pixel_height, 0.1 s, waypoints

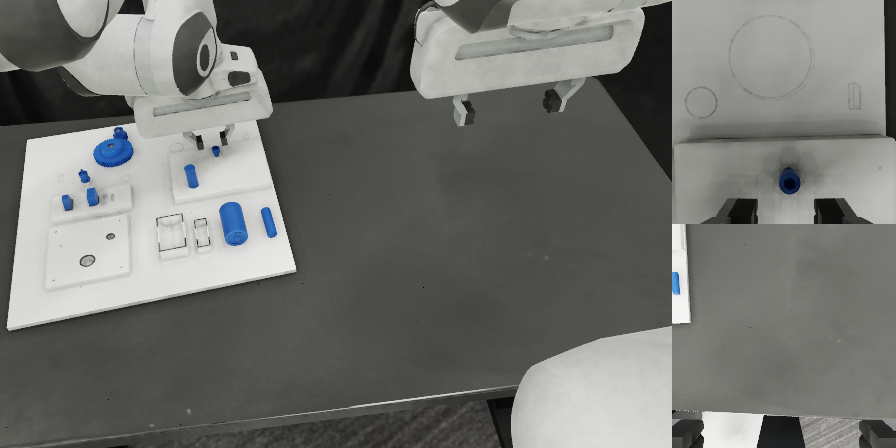R 168 379 490, 2 100 2, 98 -2 19, 78. L -197 640 745, 3 100 0, 97 -3 23, 28. Camera 700, 0 75 66, 100 0 0

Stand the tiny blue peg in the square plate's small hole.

L213139055501498504501
